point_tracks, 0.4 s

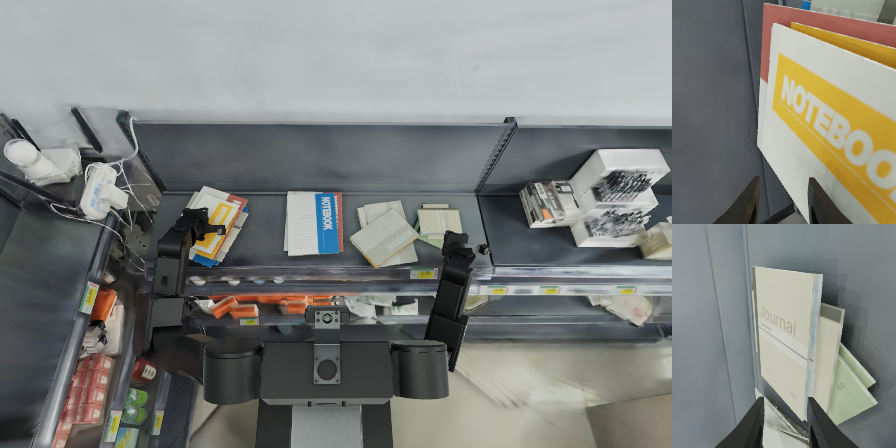R 378 41 1328, -2 -44 90, -2 90 44, 26. L -433 -34 1306, 12 -43 89, -12 89 44, 29. Camera 1238, 3 -50 -87
0: (459.1, 254.3, 1.221)
1: (449.2, 230.0, 1.318)
2: (447.3, 242.1, 1.339)
10: (188.7, 229.9, 1.199)
11: (205.4, 220.3, 1.317)
12: (205.0, 207.0, 1.295)

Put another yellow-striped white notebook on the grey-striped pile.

0: (459.1, 254.4, 1.221)
1: (449.2, 230.0, 1.318)
2: (447.2, 242.2, 1.339)
10: (188.7, 230.6, 1.201)
11: (205.3, 221.7, 1.320)
12: (204.9, 208.0, 1.298)
